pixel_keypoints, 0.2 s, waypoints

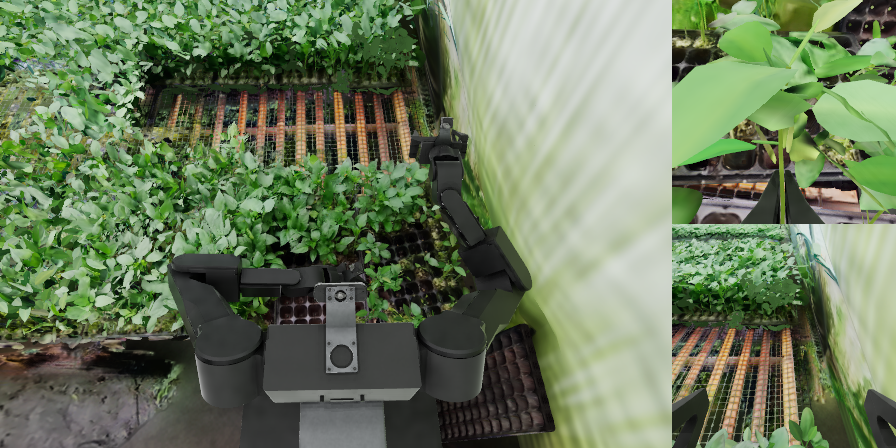R 267 -244 1105, -1 -72 70, 100 -2 0, 99. L 88 177 1156, 86 16 48, 14 84 -53, 3. Camera 1218, -1 -53 -85

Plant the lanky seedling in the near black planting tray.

R606405499576366500619366500 L490598498527607499527600495
